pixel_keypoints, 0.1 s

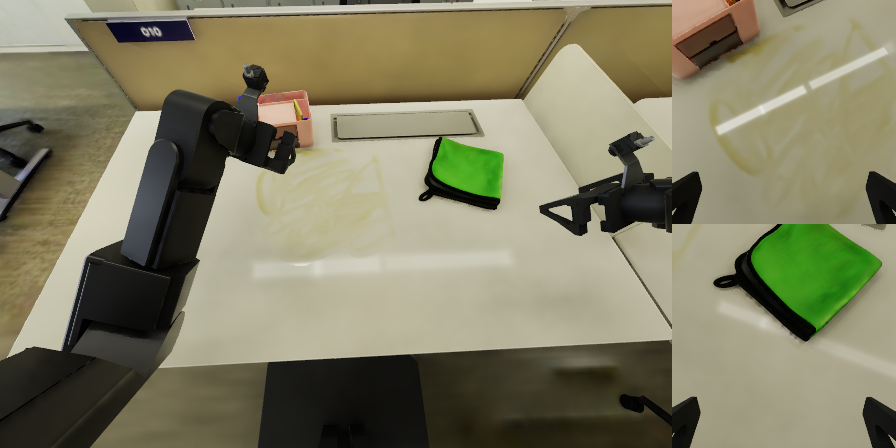R 432 -44 476, -27 -13 96, 91 -36 20, 99. L -128 -140 482, 23 -6 97, 92 34 -20, 99. Base. Camera 581, 0 -50 -87

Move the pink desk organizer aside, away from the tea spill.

R824470500 L392363500 B510503500
